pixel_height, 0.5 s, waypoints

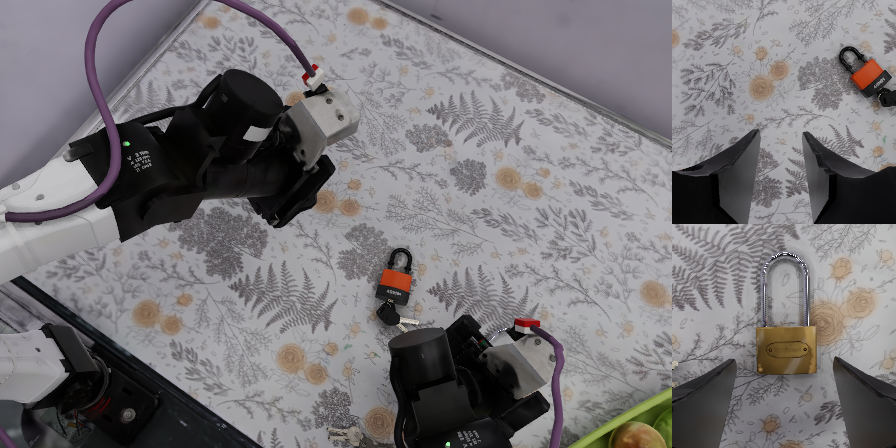R 174 710 54, 55 71 44, 63 -1 -78, 77. L -40 596 267, 60 72 36, 53 -1 -85, 36. Camera 762, 0 94 34, 100 0 0

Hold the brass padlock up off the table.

R473379033499500500501 L304186166500499500501
